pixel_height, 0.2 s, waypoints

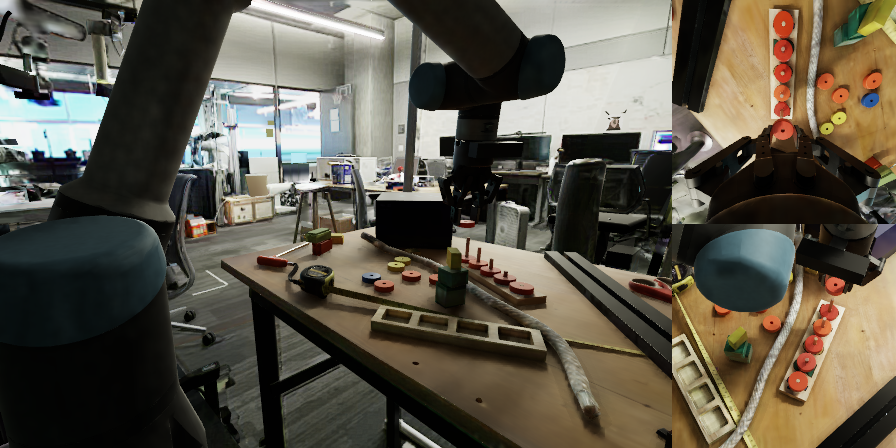R 269 139 706, -2 99 11, -98 0 -20, 33. Camera 250, 0 21 98, 100 2 0

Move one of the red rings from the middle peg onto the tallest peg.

R468217109500500500467
